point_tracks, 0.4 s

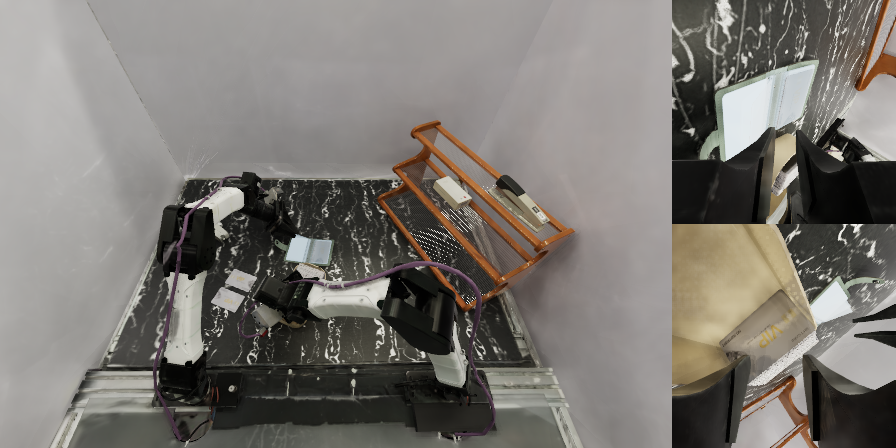R -101 173 813, -22 4 98, -59 -80 -9, 46. L -140 24 933, 75 32 58, 64 -55 -54, 16. Camera 812, 1 -62 -79
0: (305.6, 291.7, 0.696)
1: (307.8, 292.8, 0.816)
2: (294.0, 274.8, 0.810)
10: (260.8, 219.6, 0.863)
11: (296.8, 228.4, 0.923)
12: (290.6, 234.3, 0.942)

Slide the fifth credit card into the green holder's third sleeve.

0: (306.7, 294.1, 0.705)
1: (308.9, 294.9, 0.825)
2: (295.3, 277.3, 0.819)
10: (260.9, 219.5, 0.863)
11: (296.8, 228.4, 0.923)
12: (290.6, 234.2, 0.942)
